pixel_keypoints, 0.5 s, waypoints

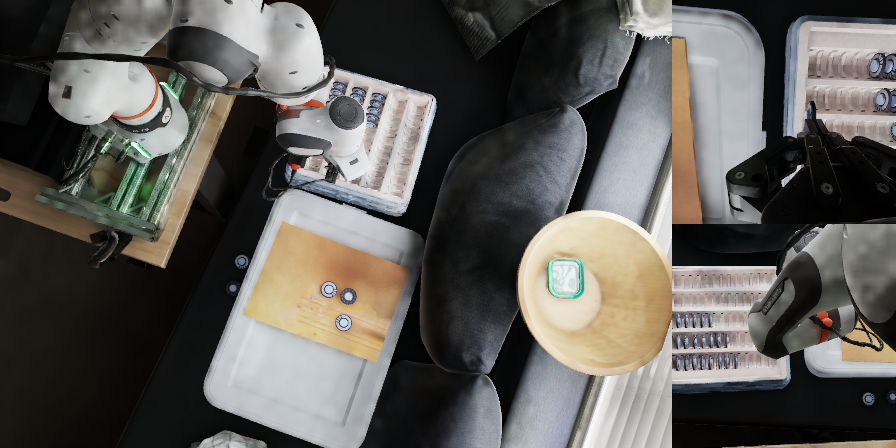R -3 -142 1371, -6 19 98, 27 -94 20, 5. Camera 1200, 0 -22 -98

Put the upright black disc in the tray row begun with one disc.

R510335561508367556510358555
